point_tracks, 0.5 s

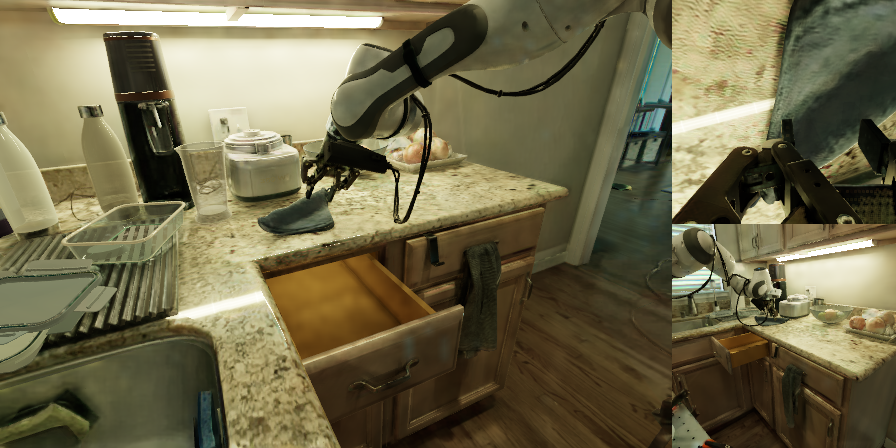R -40 -70 806, -35 72 60, -91 -11 -39, 51. Camera 312, -4 -92 -40
0: (336.6, 153.3, 0.734)
1: (332.8, 197.4, 0.820)
2: (305.6, 193.2, 0.792)

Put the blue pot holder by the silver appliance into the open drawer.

0: (328.1, 163.6, 0.754)
1: (317.8, 204.1, 0.833)
2: (306.2, 202.4, 0.821)
